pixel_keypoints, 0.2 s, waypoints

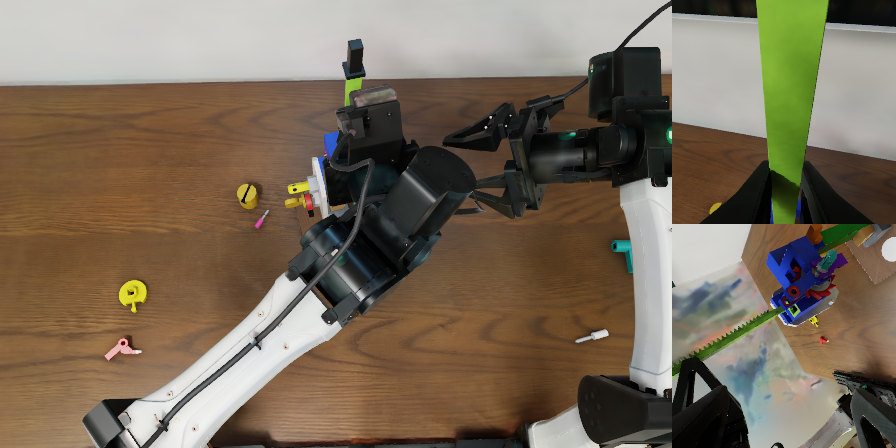R 153 -72 633, -81 0 58, 39 75 54, 69. L 19 -118 605, -23 -78 58, 97 -22 9, 16. Camera 932, 0 -38 -93

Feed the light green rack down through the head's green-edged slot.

R728402499614365498634456502 L544466487523346487507352489
